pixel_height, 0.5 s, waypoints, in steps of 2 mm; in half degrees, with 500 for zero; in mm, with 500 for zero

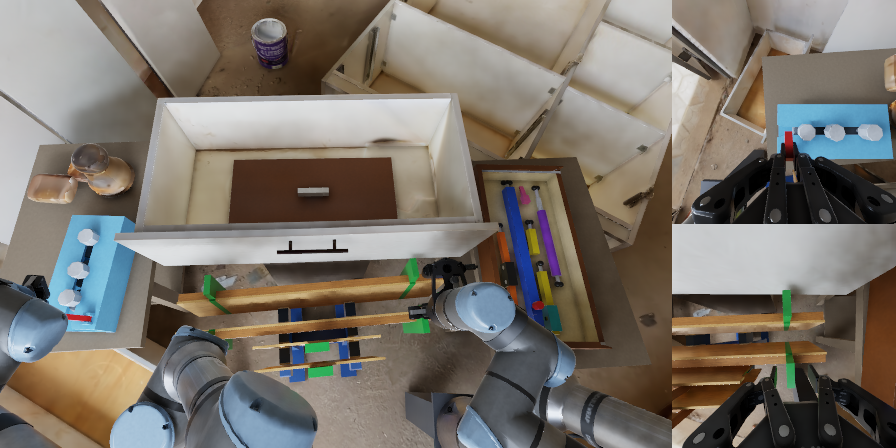R 242 836 108, -1 99 10, 100 0 9, 52. L -589 750 89, -22 98 0, 2 0 100, 14. Camera 1476, 2 93 37, 100 -2 0

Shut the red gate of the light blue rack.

R429311320500500500499 L038315353500500464486
